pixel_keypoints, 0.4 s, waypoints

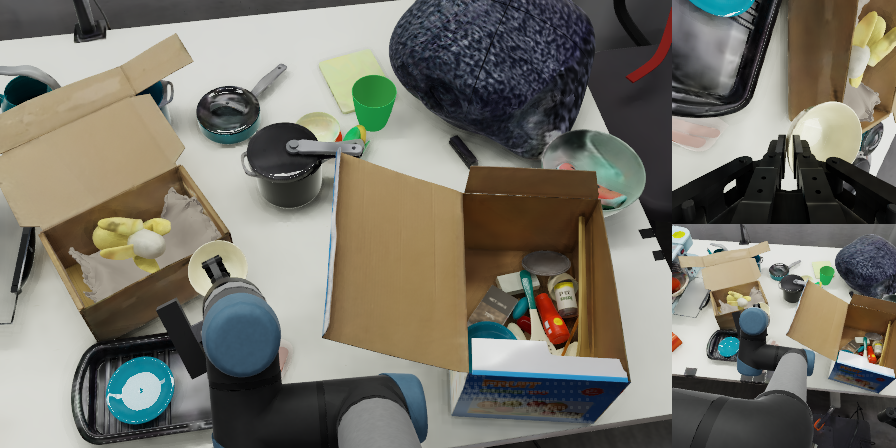R -144 96 1023, -18 -5 98, -43 -89 -13, 6. Camera 1052, 0 -54 -84

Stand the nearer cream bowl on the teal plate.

R367657506362670500352654502
